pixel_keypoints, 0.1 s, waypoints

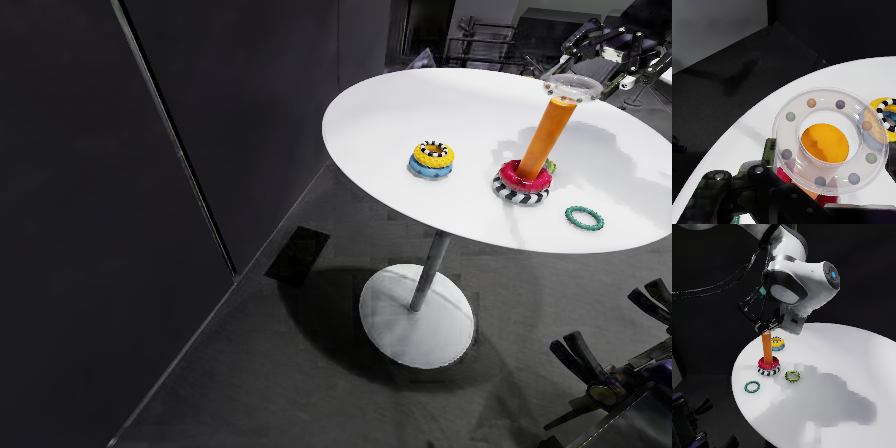R 393 -224 480, -68 69 23, -45 -65 61, 79. Camera 403, 0 -69 -72

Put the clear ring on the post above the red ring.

R797223532748323559716303506
